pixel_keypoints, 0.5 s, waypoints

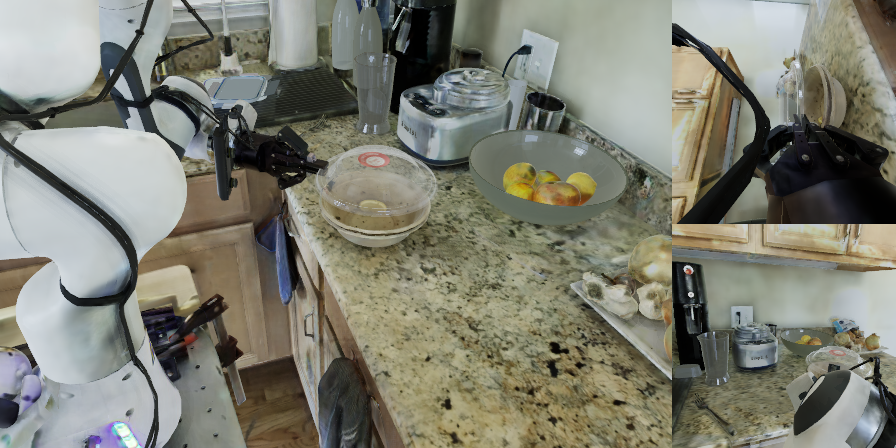R -29 -105 966, 93 26 -26, -5 79 61, 10. Camera 611, 0 -80 -60

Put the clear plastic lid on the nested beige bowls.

R430408513486427521486440515
